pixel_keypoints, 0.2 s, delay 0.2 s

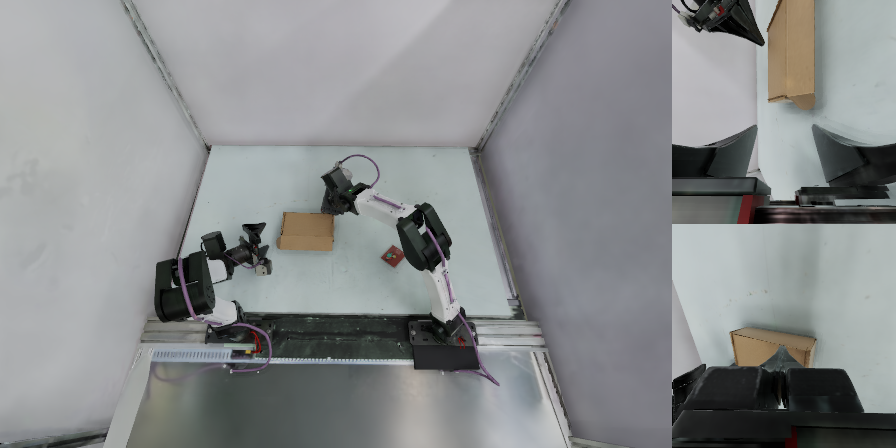R -41 -52 1079, -35 -6 93, 91 22 36, 0. L -241 45 1040, 75 -35 56, 0 85 53, 88. Camera 985, -1 -50 -87

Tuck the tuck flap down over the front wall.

R501484511488483511493485511 L396536497432536498428493487
